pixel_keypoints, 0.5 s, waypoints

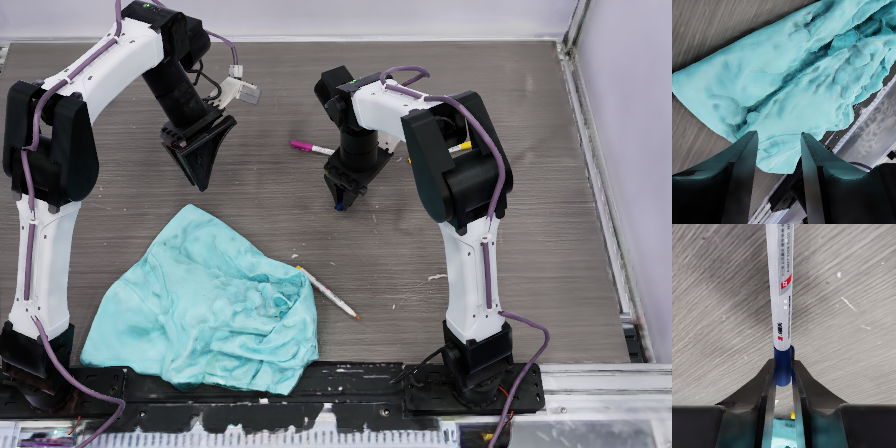R 16 -41 1266, 2 43 90, 79 55 -28, 13. L -210 -73 1178, 40 75 53, 53 28 -80, 33. Camera 1070, 0 -56 -83

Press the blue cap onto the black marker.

R501420496493477491503486494 L325334501372436502360425499
